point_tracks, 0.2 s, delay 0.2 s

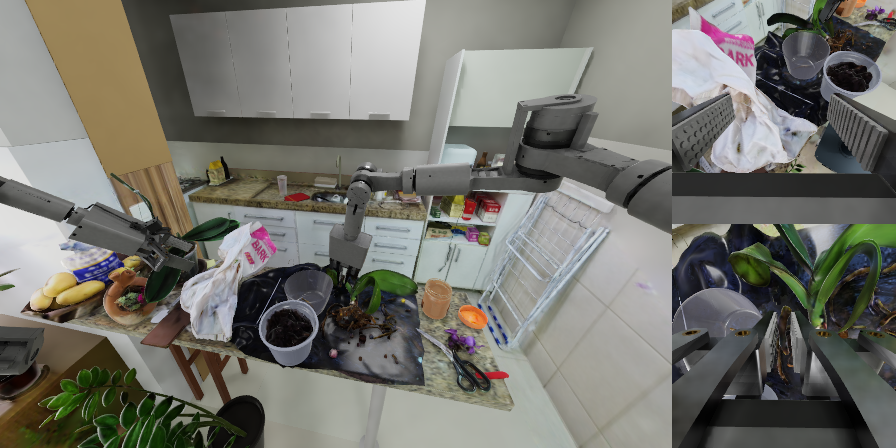R 22 159 684, -7 67 73, 92 32 -21, 12. L -354 79 556, 60 46 66, 51 41 -75, 79. Base. Camera 594, 1 -88 -47
0: (347.6, 254.0, 0.596)
1: (338.3, 275.2, 0.687)
2: (348.3, 279.2, 0.681)
10: (132.0, 235.9, 0.477)
11: (191.3, 268.0, 0.518)
12: (190.0, 246.8, 0.593)
base: (0.000, 0.000, 0.000)

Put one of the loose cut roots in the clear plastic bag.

0: (322.5, 254.0, 0.592)
1: (312.1, 273.4, 0.682)
2: (318.7, 274.3, 0.686)
10: (132.2, 235.9, 0.477)
11: (191.4, 268.2, 0.518)
12: (190.1, 246.6, 0.594)
